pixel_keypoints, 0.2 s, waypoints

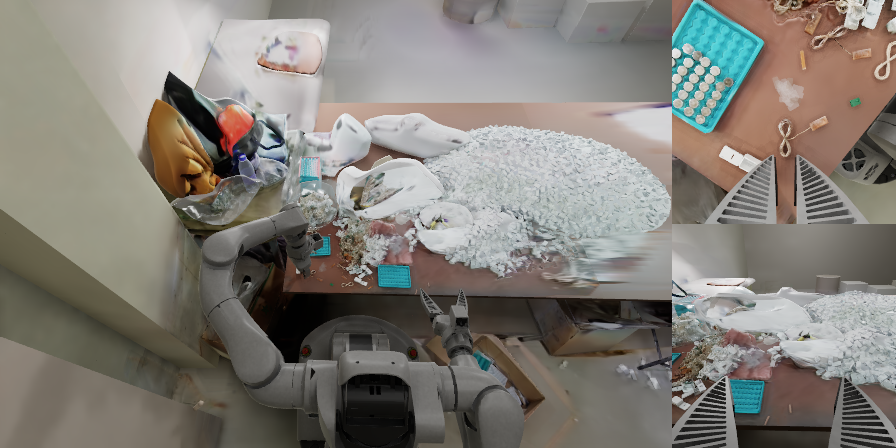R 350 227 1164, 3 -54 84, 100 1 -3, 119. L -127 199 1399, 3 58 82, 57 66 -49, 20. Camera 1296, -3 -57 -82

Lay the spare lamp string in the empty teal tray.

L466553505473582503467568507
